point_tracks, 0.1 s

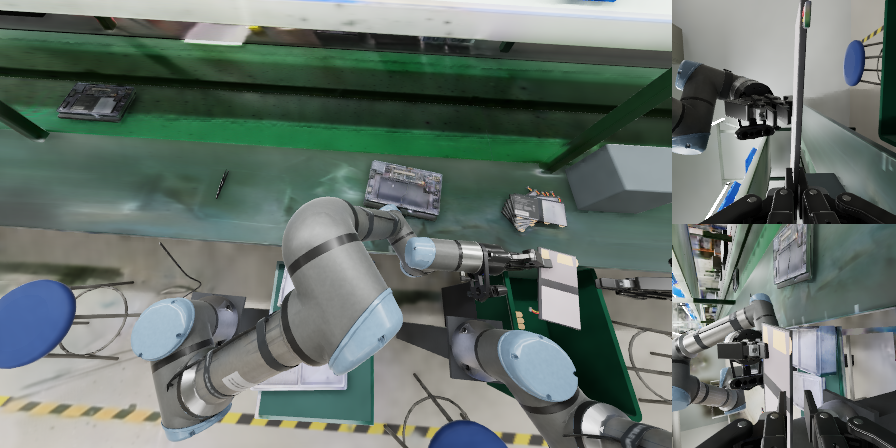R 611 135 529, -90 -5 43, 38 40 84, 18. L 499 96 558, 100 9 -1, -2 35 94, 6. Camera 752, 1 -35 -93
0: (687.6, 293.3, 0.477)
1: (610.6, 282.1, 0.513)
2: (600.7, 285.2, 0.544)
10: (494.1, 259.6, 0.559)
11: (539.9, 265.1, 0.570)
12: (549.1, 263.0, 0.546)

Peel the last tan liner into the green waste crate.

0: (680.6, 288.5, 0.484)
1: (605.6, 277.1, 0.519)
2: (595.9, 280.4, 0.550)
10: (494.0, 259.6, 0.559)
11: (540.9, 264.8, 0.567)
12: (548.1, 263.2, 0.549)
